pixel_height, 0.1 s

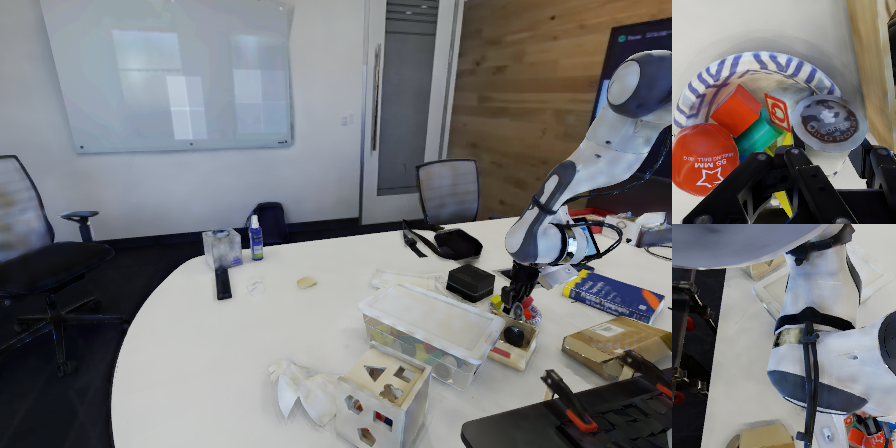R 535 598 908, -5 99 9, -86 0 -51, 38. Camera 662, 1 35 94, 100 -1 0

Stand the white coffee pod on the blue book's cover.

R520295116499501500462
